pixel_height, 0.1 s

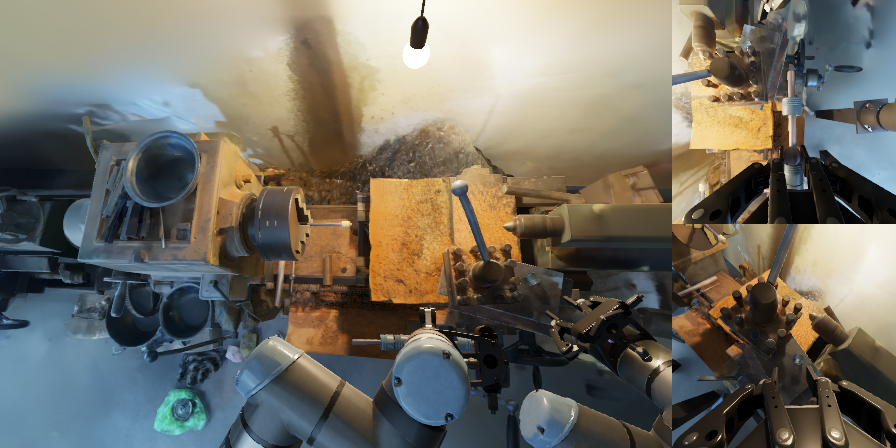R 366 738 -17, -16 89 44, 75 -18 63, 43. L 91 666 -79, 13 99 -1, -2 0 -100, 25. Camera 1050, -13 97 23, 99 13 0

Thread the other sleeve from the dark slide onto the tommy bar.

R550290230484523512501 L429344383500500500476
